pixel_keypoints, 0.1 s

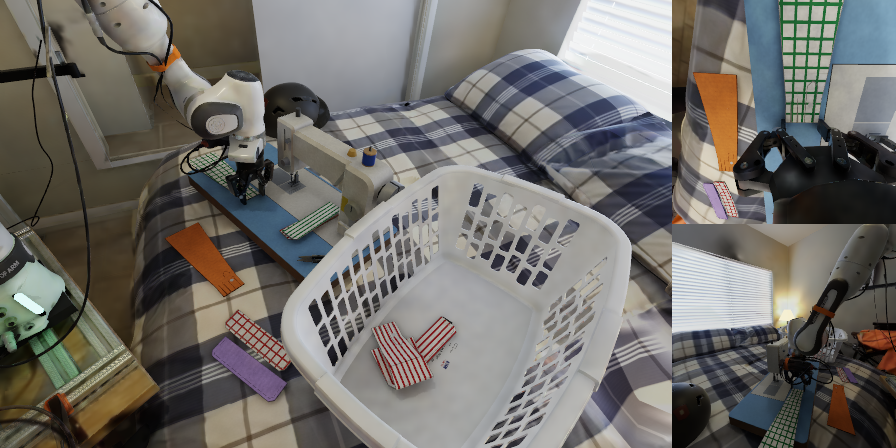R -239 -78 1013, -10 73 68, 69 -44 57, 57. Camera 732, 2 -71 -70

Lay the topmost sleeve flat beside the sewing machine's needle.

R415406498407466501426452495
